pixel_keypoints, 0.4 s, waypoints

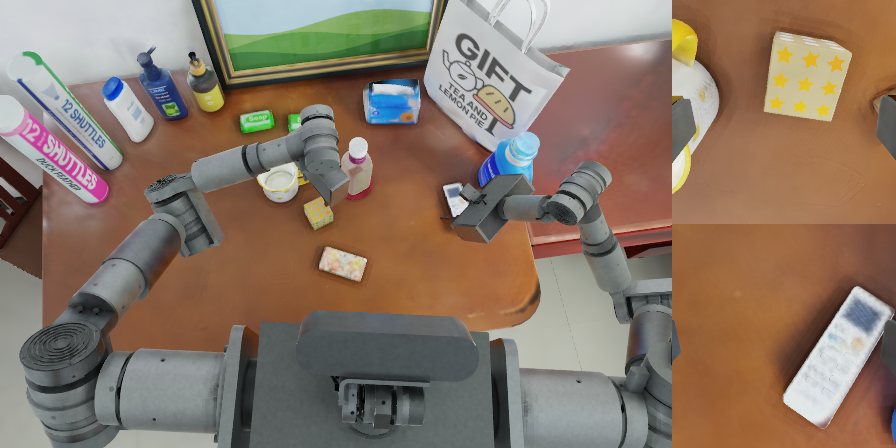R 267 -38 1123, -36 -5 93, 68 -69 23, 78. L -41 -77 1147, -3 34 94, 61 75 -25, 70. Camera 1196, 0 -32 -95

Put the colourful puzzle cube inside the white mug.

R657476500608495501634453499 L481444551492497547474450548
